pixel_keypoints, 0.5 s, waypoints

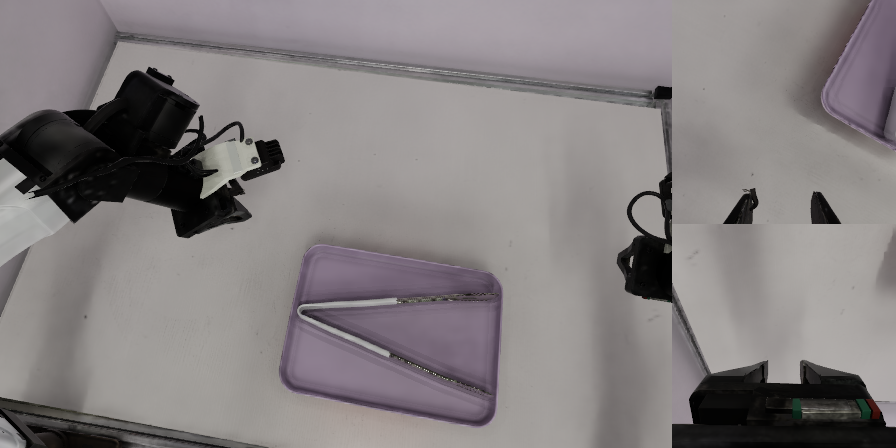R 388 48 595, 8 -6 99, -99 -12 7, 26. L -129 -27 613, 47 16 87, 32 89 -34, 30. Camera 758, -1 -37 -93

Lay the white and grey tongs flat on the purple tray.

R860580500817559500780552500 L324442488402504486393450490
